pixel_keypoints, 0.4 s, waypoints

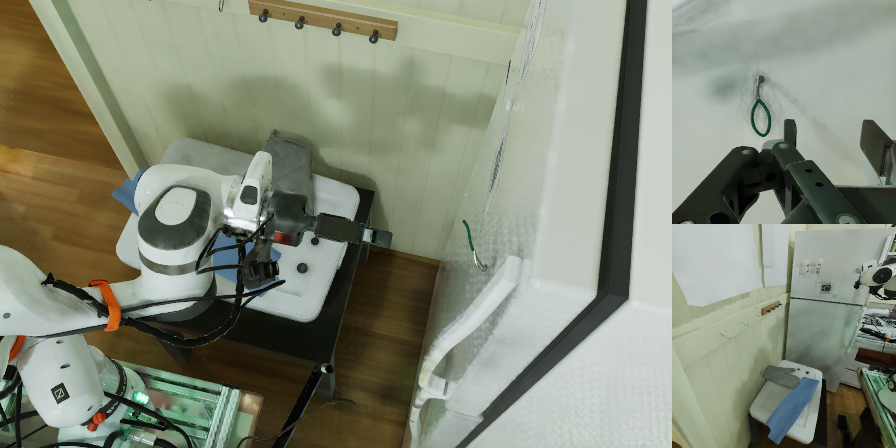R 67 20 927, 98 20 -7, 6 2 100, 50. Camera 1757, -1 -44 -90

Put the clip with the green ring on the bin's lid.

R515493433607511421604515431
